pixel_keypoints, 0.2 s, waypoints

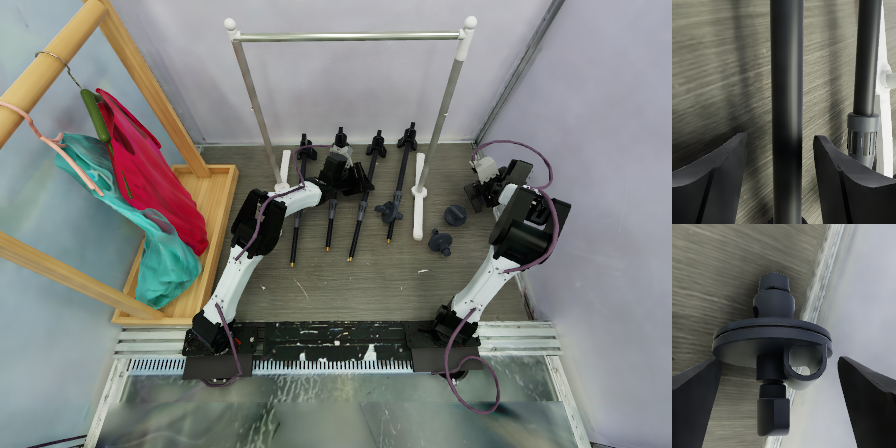R 526 -93 977, 14 -23 96, 85 -47 -23, 86. L 106 -130 1006, 68 -23 70, 69 -11 -71, 49. Camera 849, -1 -49 -87

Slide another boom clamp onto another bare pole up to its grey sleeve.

R664466503633470504666445500 L509455499537446505524451497
